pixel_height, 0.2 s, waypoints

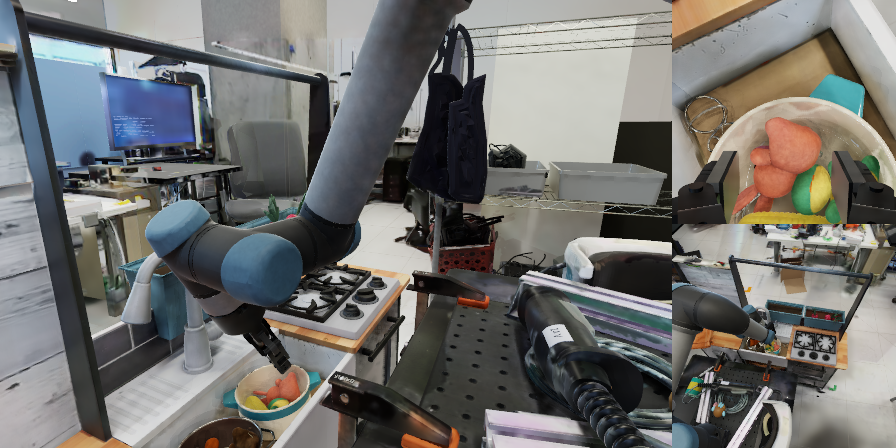R -103 368 567, 31 87 38, 63 11 -77, 44. Camera 502, 0 25 97, 100 0 0

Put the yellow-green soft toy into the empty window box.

R275360126500497499501
